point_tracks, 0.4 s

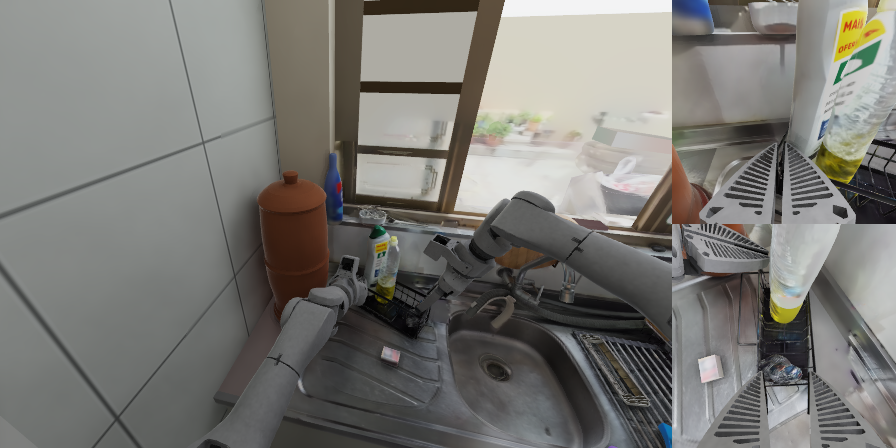R 260 216 773, -25 66 71, 64 -44 63, 55. L 75 178 869, 30 1 95, 94 17 -30, 7. Base. Camera 700, 0 -87 -50
0: (450.2, 278.1, 0.688)
1: (421.3, 308.2, 0.750)
2: (432.4, 292.0, 0.797)
10: (349.9, 287.3, 0.755)
11: (363.3, 280.3, 0.866)
12: (355.3, 278.4, 0.873)
base: (0.000, 0.000, 0.000)

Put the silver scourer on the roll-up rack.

0: (447.7, 281.4, 0.699)
1: (419.3, 310.8, 0.760)
2: (430.5, 294.7, 0.808)
10: (349.7, 288.7, 0.756)
11: (362.9, 282.1, 0.867)
12: (355.0, 280.2, 0.875)
